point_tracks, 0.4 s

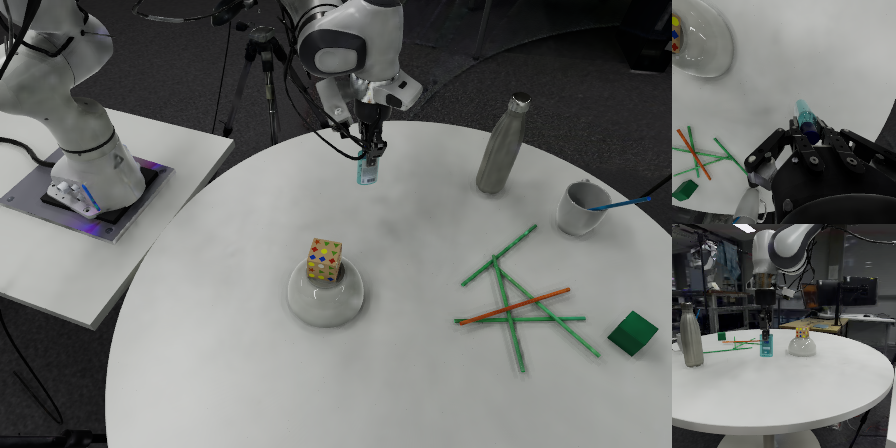R 72 -146 996, 0 64 77, -22 -75 63, 30. Camera 800, 0 -65 -76
0: (372.7, 110.4, 0.904)
1: (372.6, 164.3, 0.980)
2: (366.4, 149.0, 1.012)

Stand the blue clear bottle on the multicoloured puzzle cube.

0: (374.4, 108.9, 0.902)
1: (372.2, 158.6, 0.987)
2: (369.7, 152.4, 1.000)
